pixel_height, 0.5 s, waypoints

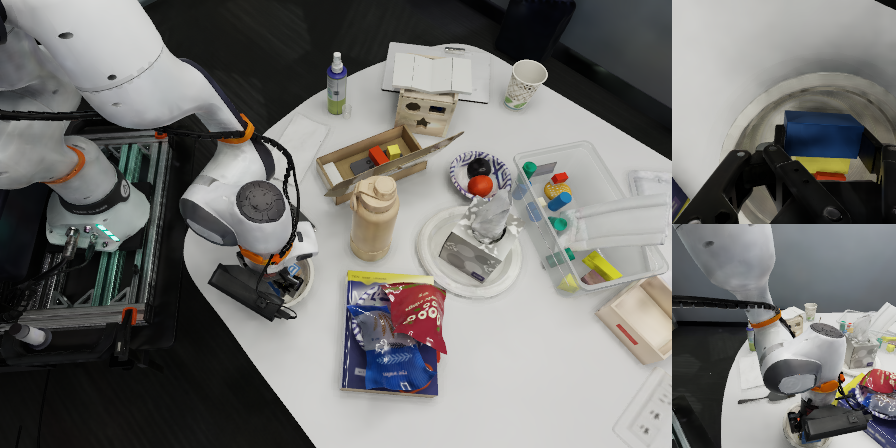R -137 872 312, -9 100 -2, -87 -7 50, 60. Camera 918, 0 88 47, 100 0 0

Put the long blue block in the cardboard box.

R273246116501511499473
